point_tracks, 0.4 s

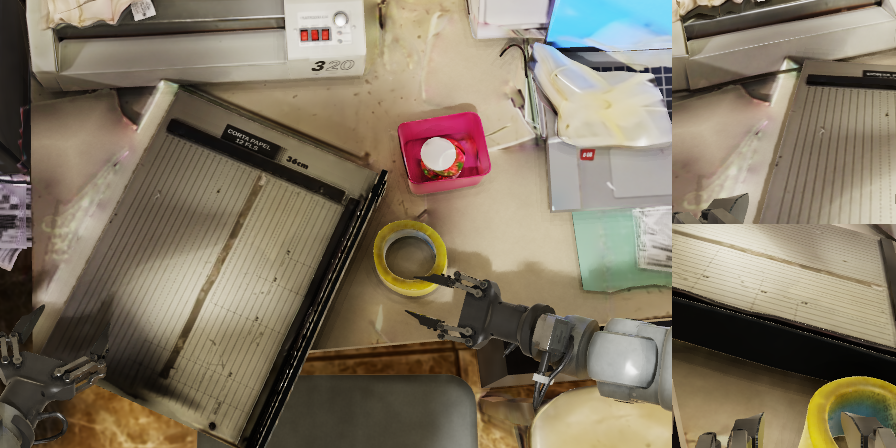R 113 100 1229, -79 -19 59, 26 -97 3, 48. L -331 119 1118, 21 -61 76, 97 25 -6, 89. Camera 1287, 0 -26 -96
0: (493.2, 317.7, 1.158)
1: (410.5, 319.5, 1.228)
2: (422.9, 272.1, 1.230)
10: (30.4, 389.3, 1.026)
11: (116.3, 329.3, 1.114)
12: (34.8, 306.9, 1.121)

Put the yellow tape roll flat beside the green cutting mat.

0: (522.1, 255.7, 1.140)
1: (442.7, 263.0, 1.221)
2: (462.0, 223.6, 1.238)
